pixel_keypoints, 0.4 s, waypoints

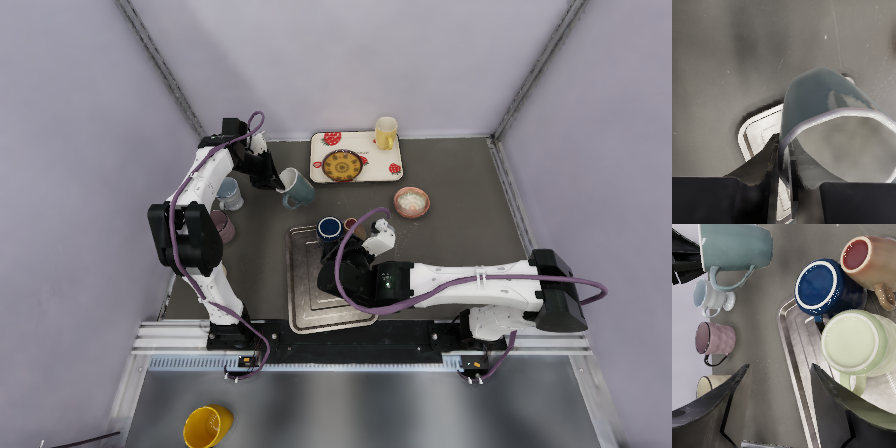R 0 59 704, -19 -58 79, 73 46 51, 49. L -169 -117 863, 51 9 85, 85 -22 -48, 7. Camera 852, -4 -48 -88

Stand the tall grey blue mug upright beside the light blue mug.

R507603543495546562518558530 L404414501431432517426434508
